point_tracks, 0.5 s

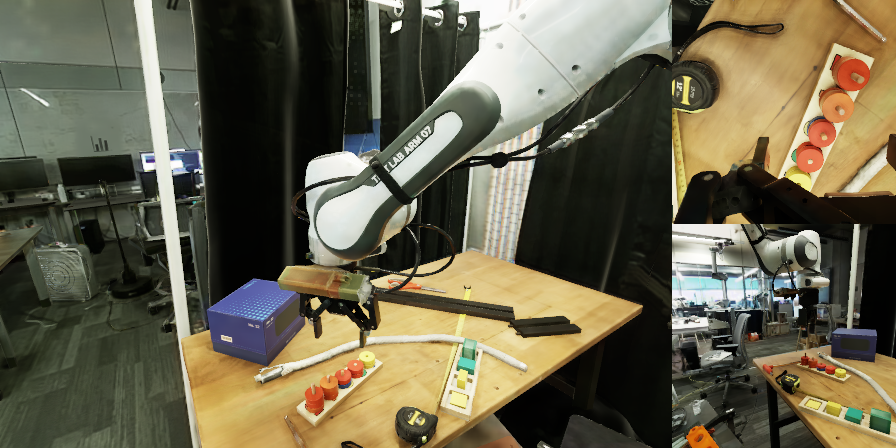R 8 220 618, 5 96 26, -92 -6 38, 82. Camera 527, -5 -96 -27
0: (337.2, 282.7, 0.586)
1: (366.5, 346.6, 0.599)
2: (315.8, 336.2, 0.638)

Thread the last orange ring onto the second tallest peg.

0: (340.2, 283.2, 0.583)
1: (369.5, 347.4, 0.595)
2: (318.2, 336.6, 0.634)
